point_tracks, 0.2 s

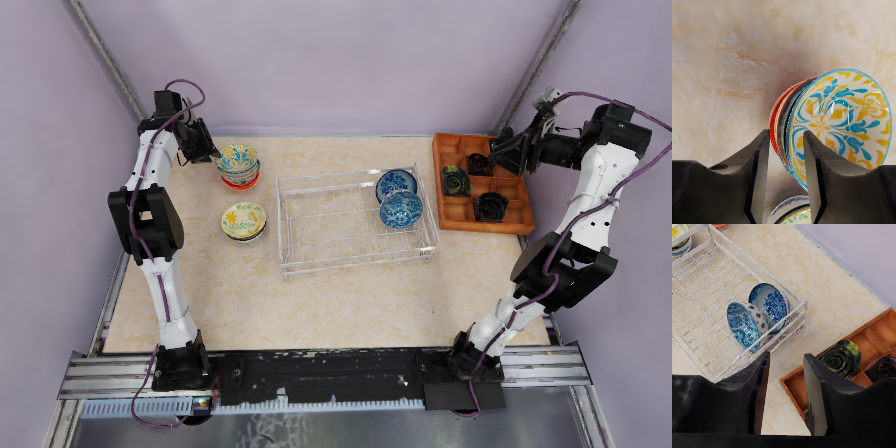R 346 -155 780, -76 -34 55, 61 -67 43, 30. L -352 -196 1033, 12 -11 99, 91 -38 -15, 25. Camera 924, 2 -51 -86
0: (558.1, 165.7, 0.714)
1: (491.8, 158.7, 0.769)
2: (501.5, 145.1, 0.791)
10: (191.0, 151.6, 0.915)
11: (219.4, 151.9, 1.030)
12: (205.7, 158.4, 1.036)

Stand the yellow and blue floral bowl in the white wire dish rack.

0: (558.2, 165.6, 0.714)
1: (491.8, 158.7, 0.769)
2: (501.5, 145.1, 0.791)
10: (191.5, 152.6, 0.918)
11: (219.8, 152.9, 1.033)
12: (206.1, 159.4, 1.040)
